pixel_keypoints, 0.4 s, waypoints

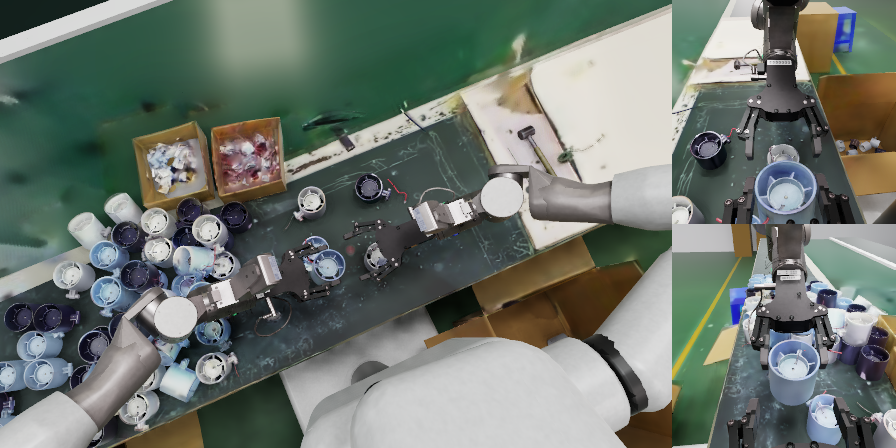R 39 56 843, -91 39 18, -35 -91 21, 70. L -17 74 823, 88 -24 41, 35 91 -22, 56. Camera 983, 0 -23 -97

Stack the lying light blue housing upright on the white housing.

R553529512500602510483533511 L426593500496588502484539498
